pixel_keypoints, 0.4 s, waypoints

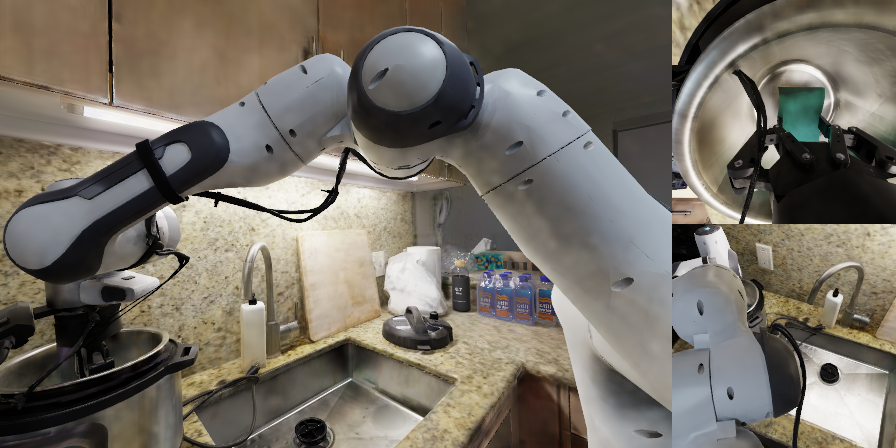R -365 284 414, 5 100 3, -76 2 65, 59. Camera 541, -3 -100 1

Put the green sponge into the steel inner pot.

R257679492261808514256791450
